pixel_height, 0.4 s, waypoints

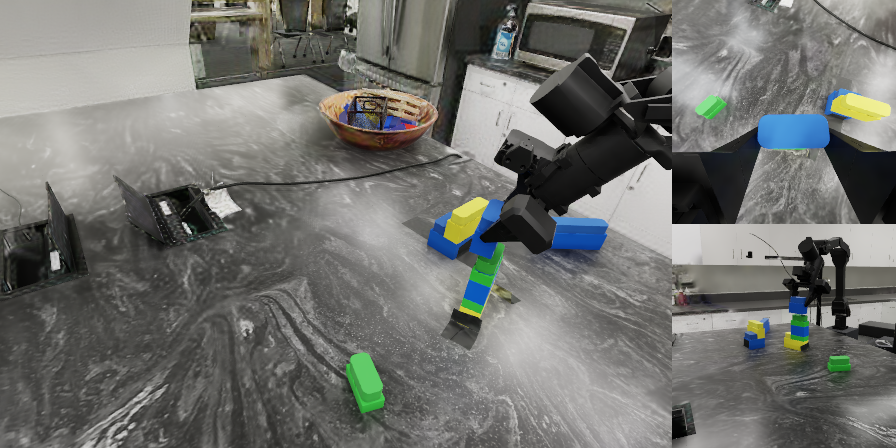R 233 314 454, -47 83 29, 52 -1 86, 59. Camera 494, 2 58 82, 100 -4 0

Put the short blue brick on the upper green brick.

R501233171500501500459
